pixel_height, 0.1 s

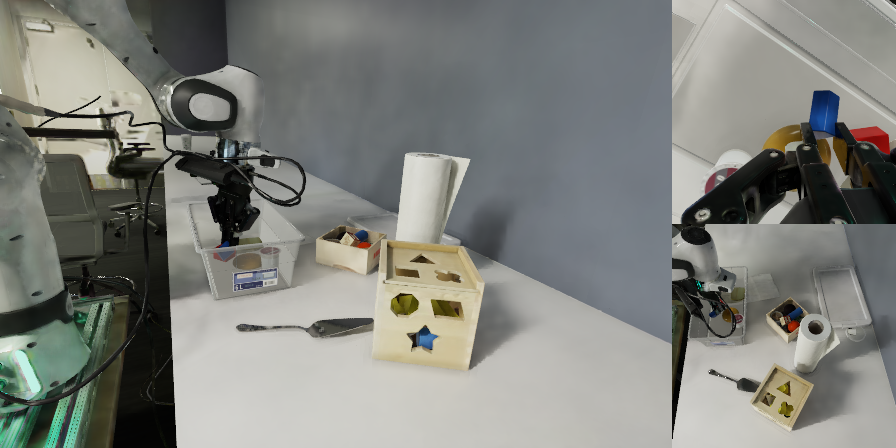R -219 277 710, -12 99 -2, -85 -9 51, 20. Camera 351, 1 31 95, 100 -4 0

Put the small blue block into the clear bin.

R230247057500502498480
